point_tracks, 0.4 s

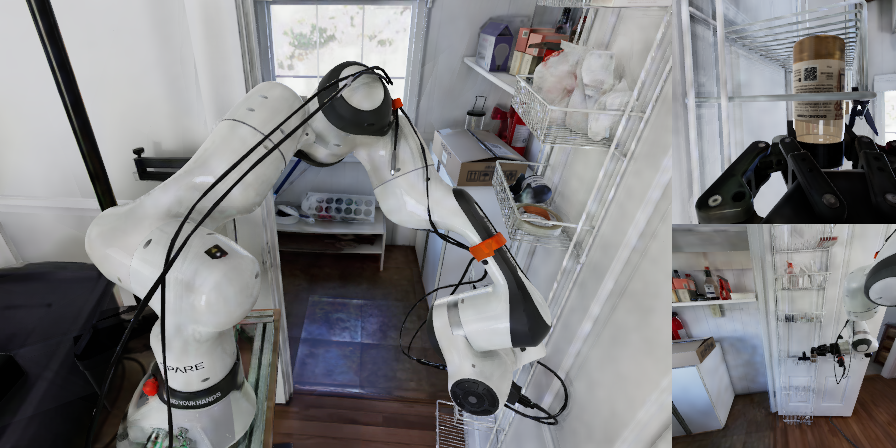R 380 200 828, 51 -16 84, -83 -32 45, 44. Camera 631, 1 -85 -53
0: (495.2, 333.7, 0.726)
1: (517.7, 318.0, 0.813)
2: (488.4, 305.9, 0.842)

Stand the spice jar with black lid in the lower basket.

0: (493.7, 338.1, 0.733)
1: (506.9, 317.9, 0.829)
2: (496.1, 313.6, 0.840)
